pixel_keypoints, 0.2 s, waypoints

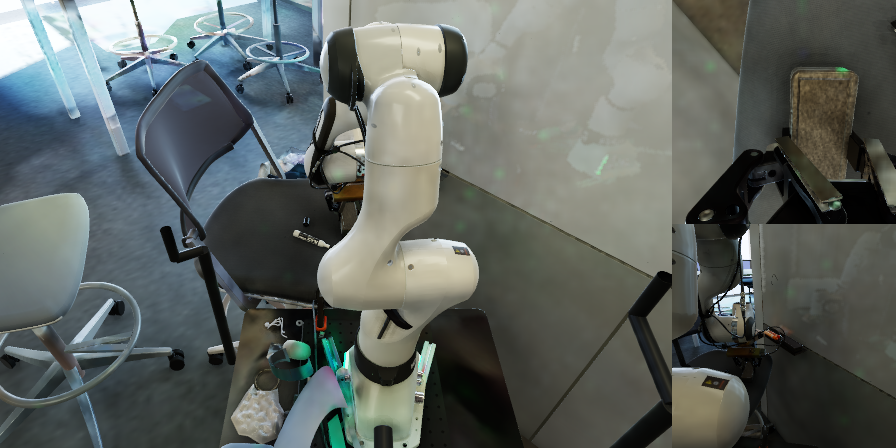R 36 -24 1318, -2 70 72, -99 7 -9, 51. Camera 895, 1 -72 -69

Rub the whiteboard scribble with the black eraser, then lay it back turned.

R512453499515499495505500498
